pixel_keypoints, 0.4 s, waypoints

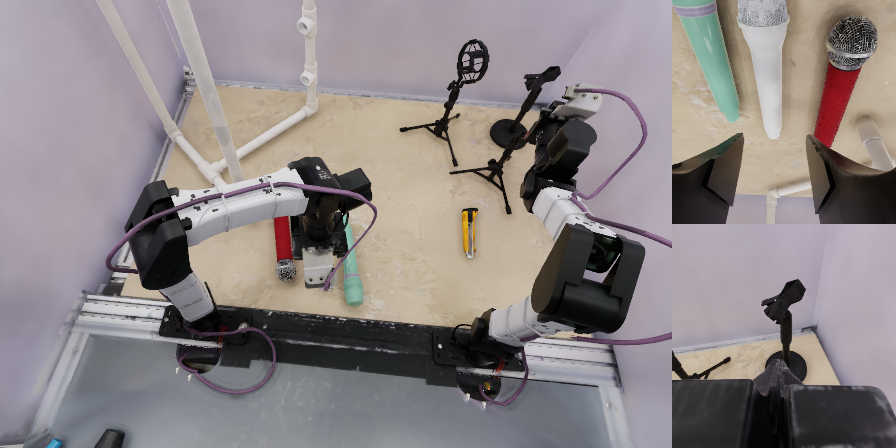R 463 -245 826, 30 -85 43, 96 27 -12, 0. L -40 22 826, -3 48 88, -99 9 -9, 56. Camera 869, 2 -46 -89

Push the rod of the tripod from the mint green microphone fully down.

R720398387707326402736337396 L481473500
